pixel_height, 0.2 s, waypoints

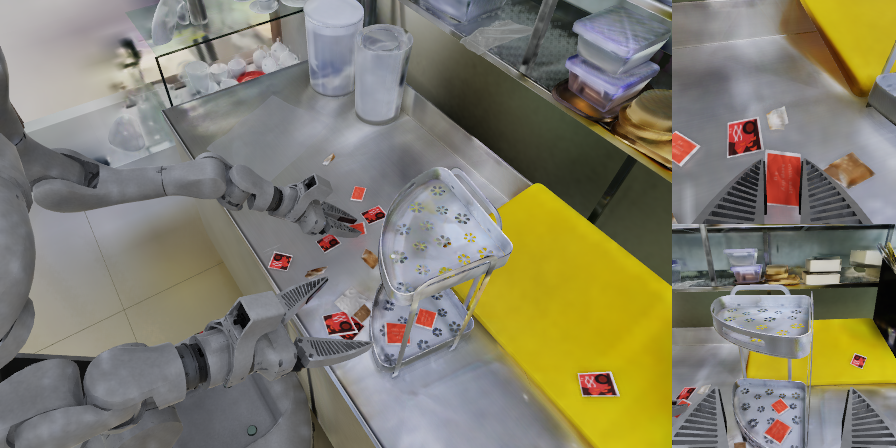R 12 665 359, 78 38 50, 53 3 -85, 119. L 44 940 754, 75 64 19, 25 -1 -97, 34. Camera 983, 0 78 63, 100 0 0

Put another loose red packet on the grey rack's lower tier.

L351222059500499501496
